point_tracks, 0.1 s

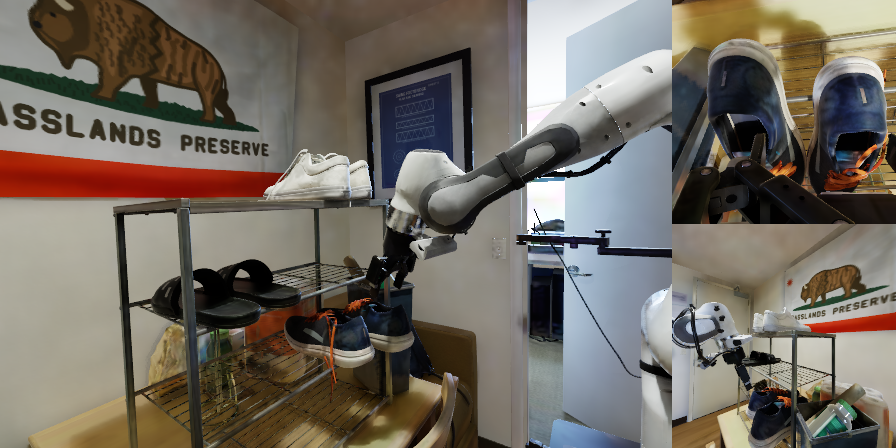R 120 165 790, -20 92 34, -74 9 -67, 88. Camera 608, -3 -100 -5
0: (398.3, 247.7, 0.749)
1: (398.8, 287.1, 0.826)
2: (370.6, 297.3, 0.754)

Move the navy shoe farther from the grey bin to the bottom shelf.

0: (390.1, 252.7, 0.737)
1: (388.3, 291.2, 0.818)
2: (358.9, 301.0, 0.745)
